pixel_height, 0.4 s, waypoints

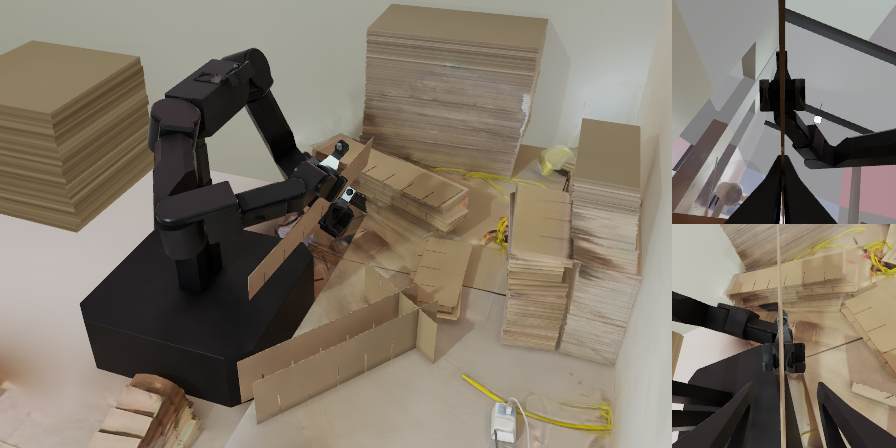R -11 884 1479, 27 53 80, 79 35 -50, 49. L -15 1012 1566, -4 -80 -60, -81 -33 49, 1. Camera 1274, 0 56 83, 100 0 0

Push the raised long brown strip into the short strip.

R332182390500500500501 L329209255502502501499
